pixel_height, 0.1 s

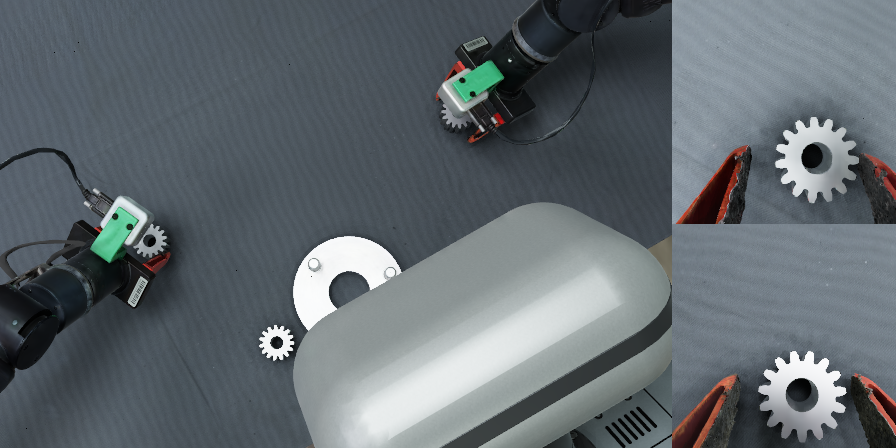R 159 1011 300, -47 82 -33, -57 1 82, 60. L -235 1005 133, 33 82 47, 81 0 -58, 59. Camera 1031, 0 99 16, 100 0 0

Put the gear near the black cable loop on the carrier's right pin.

R463113020500500501501 L144244025500501499501
